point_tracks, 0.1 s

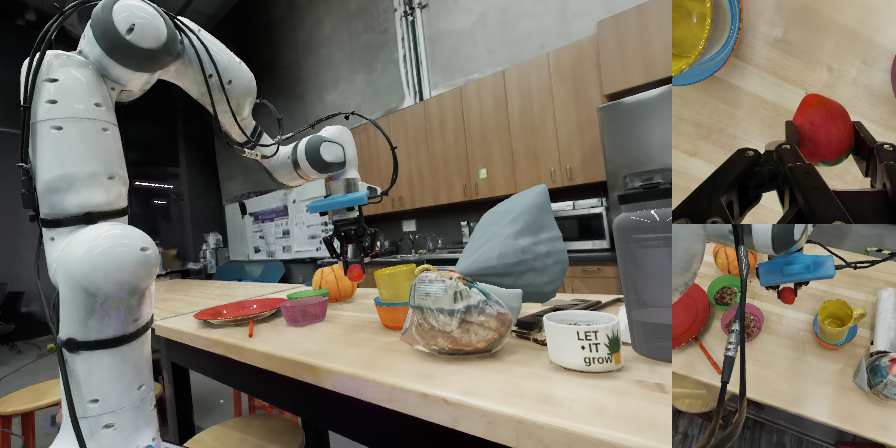R 46 110 863, 14 99 -7, -93 15 34, 41. Camera 195, -12 -99 3
0: (348.6, 220.4, 0.871)
1: (367.8, 269.0, 0.852)
2: (343.6, 271.7, 0.873)

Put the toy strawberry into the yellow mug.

0: (355.8, 196.9, 0.825)
1: (370.0, 248.3, 0.815)
2: (361.0, 249.8, 0.821)
